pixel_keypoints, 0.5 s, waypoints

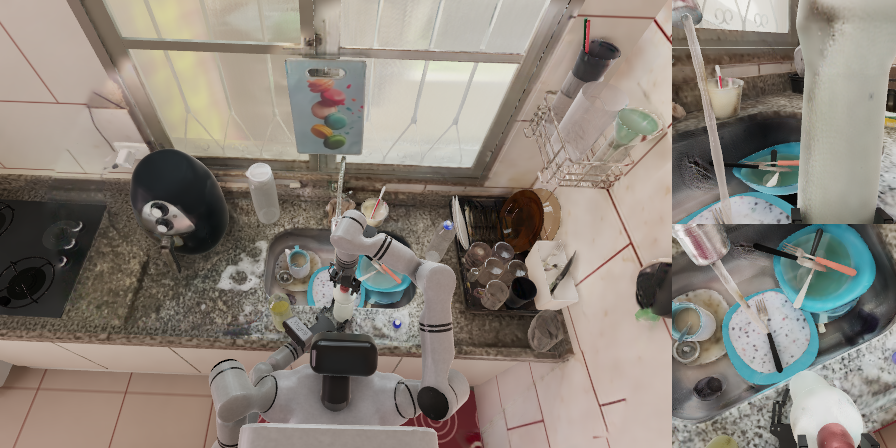R 24 181 1122, -2 54 84, 89 39 -23, 49. L 4 303 1290, 68 -38 63, 69 61 -38, 63. Camera 1281, 2 -54 -84

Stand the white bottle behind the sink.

R511570494496597486522589510 L470674492507658491487627494
